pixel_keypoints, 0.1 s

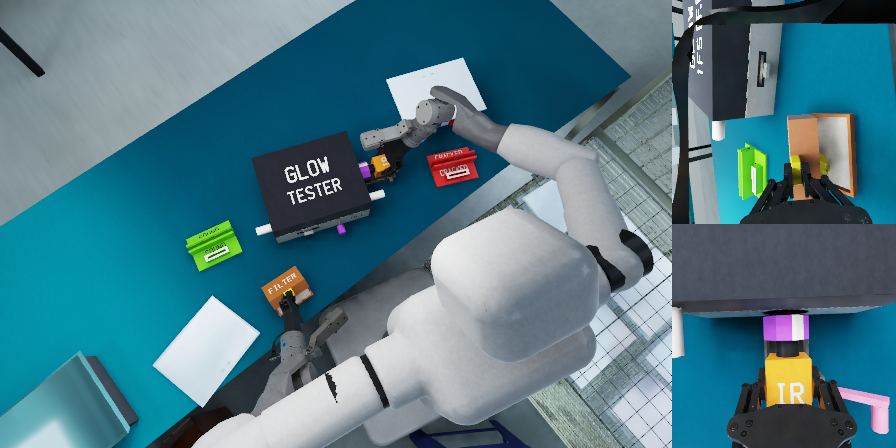R 130 -170 1288, -42 37 83, -31 -92 26, 46. L -117 184 1165, -13 -59 80, 36 72 59, 10. Camera 1263, 1 -27 -96

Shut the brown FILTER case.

R568378500548422502543400498 L462672513459616503455609505
